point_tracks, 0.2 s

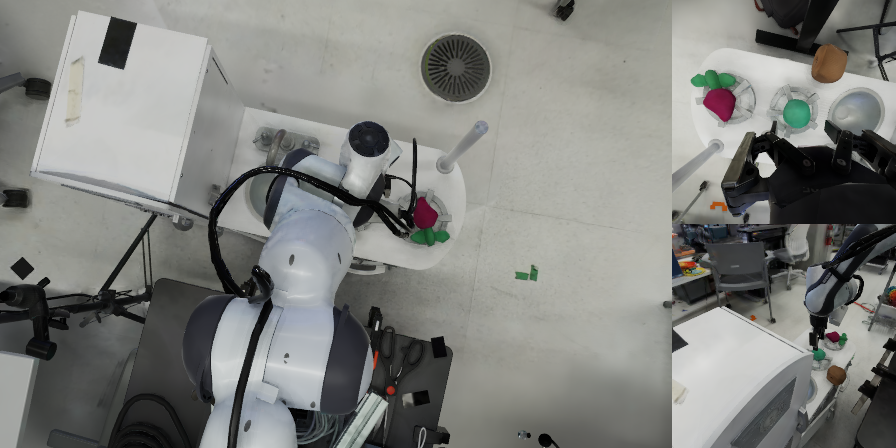R 42 -64 1253, -4 22 97, -100 -2 -4, 82. Camera 1351, 0 -8 -100
0: (358.8, 179.3, 1.136)
1: (377.1, 195.9, 1.255)
2: (332.0, 194.9, 1.251)

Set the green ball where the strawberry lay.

0: (359.1, 177.4, 1.136)
1: (377.4, 193.8, 1.255)
2: (332.2, 193.1, 1.251)
